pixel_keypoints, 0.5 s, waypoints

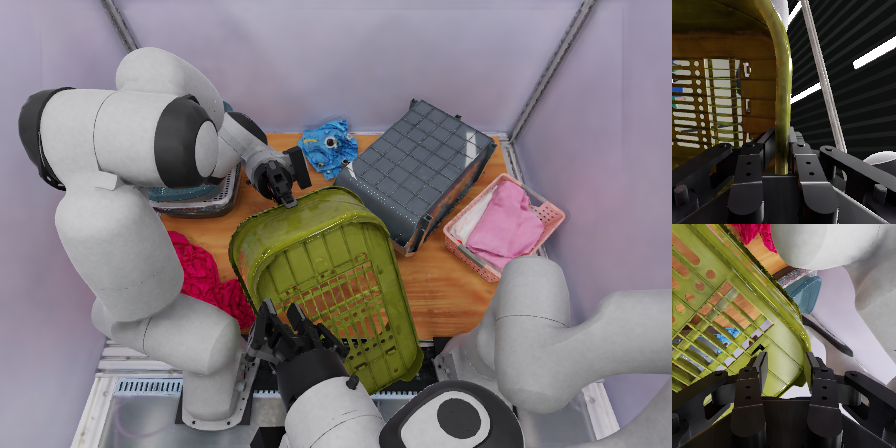R -74 122 496, -41 -42 81, -80 -27 -54, 34. L -83 -34 669, 38 44 -81, -21 -81 -54, 11. Camera 953, -1 -50 -86

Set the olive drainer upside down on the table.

R465694607456620592422609596 L436438565451468585454480576
